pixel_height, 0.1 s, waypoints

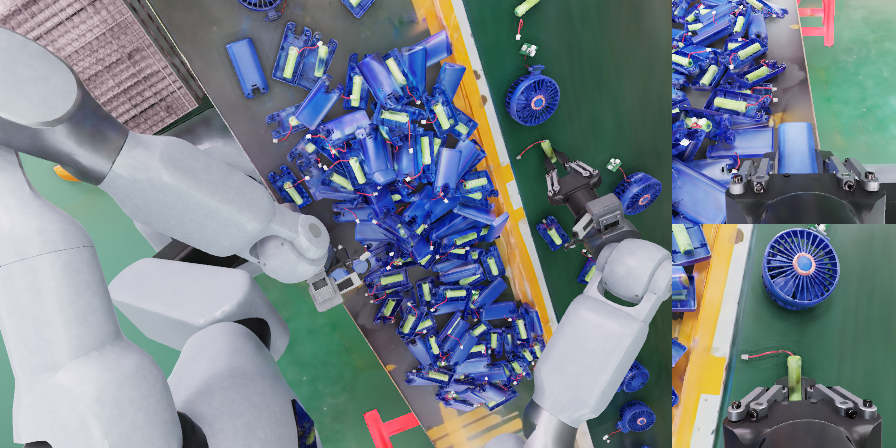R 544 735 -273, 5 94 33, 80 -24 55, 14. L 116 718 -497, 31 70 -65, -90 0 -43, 42. Camera 753, 14 87 -47, 99 -16 0

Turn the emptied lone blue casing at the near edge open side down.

R550153017500500499514 L333265008500500501458
